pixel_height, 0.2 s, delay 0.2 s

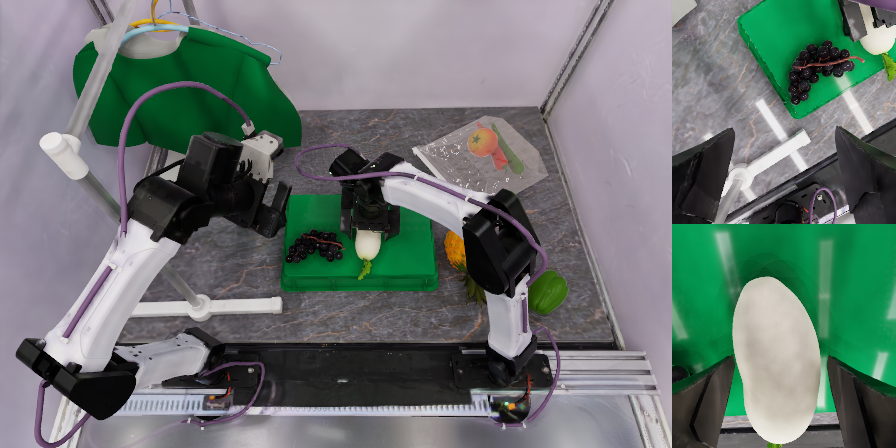R 49 858 470, 2 97 26, 100 0 -8, 76. L -154 658 413, 37 73 57, 85 -2 -52, 84. Camera 942, -3 87 50, 100 3 0

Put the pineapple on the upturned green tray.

R371223142500501499501 L263210284500500500501
